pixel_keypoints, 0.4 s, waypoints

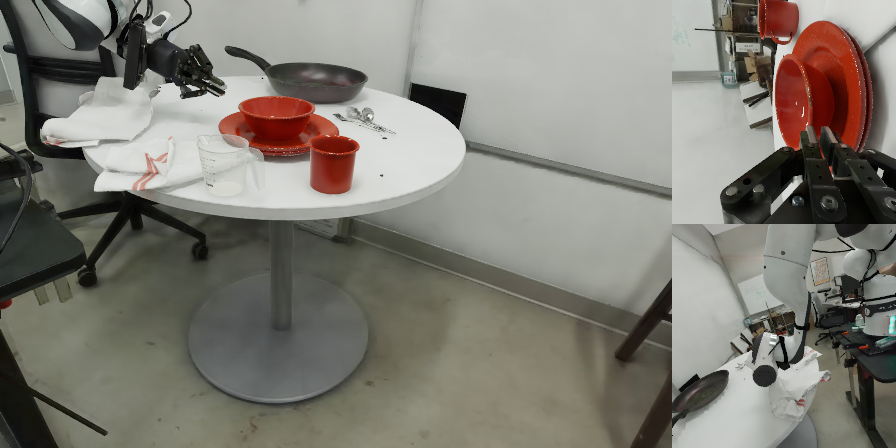R -257 -300 958, 87 49 -5, -38 73 56, 11. Camera 357, 7 -85 -52

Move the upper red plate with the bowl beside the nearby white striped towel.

R354256490394317521380335530
